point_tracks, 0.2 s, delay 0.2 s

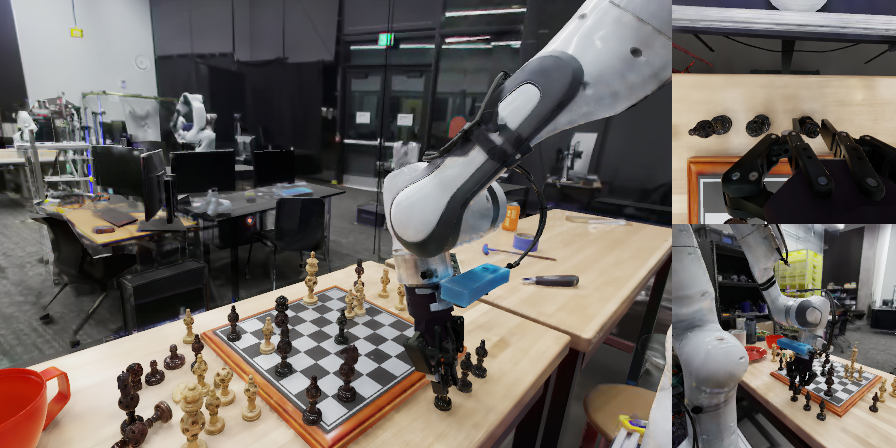R 172 249 576, 19 98 -1, -74 14 -66, 29. Camera 420, 4 -97 -25
0: (430.5, 307.2, 0.576)
1: (453.2, 375.6, 0.592)
2: (436.4, 388.9, 0.559)

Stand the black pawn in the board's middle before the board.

0: (428.7, 292.8, 0.573)
1: (453.6, 360.3, 0.594)
2: (432.1, 376.2, 0.552)
